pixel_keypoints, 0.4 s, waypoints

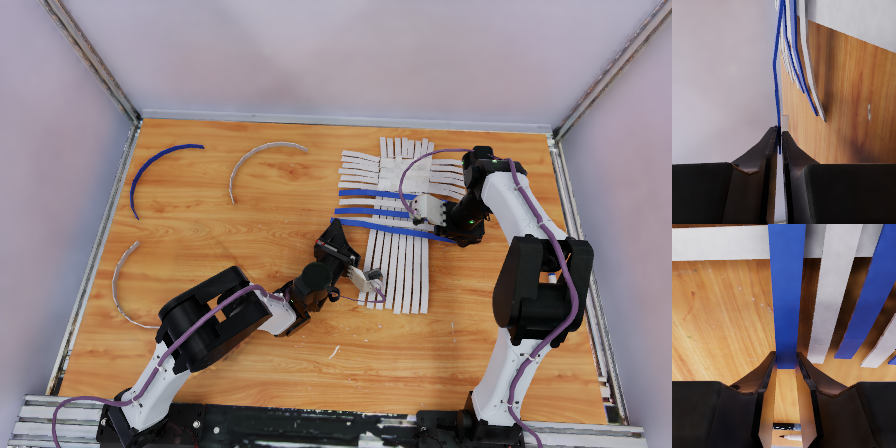R 287 37 893, -16 46 87, 12 -87 48, 14. L 4 4 884, 47 -73 50, -4 55 84, 4. Camera 855, 0 -41 -91

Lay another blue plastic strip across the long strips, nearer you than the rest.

R650487500625530503624518496 L474563501499509511500493491
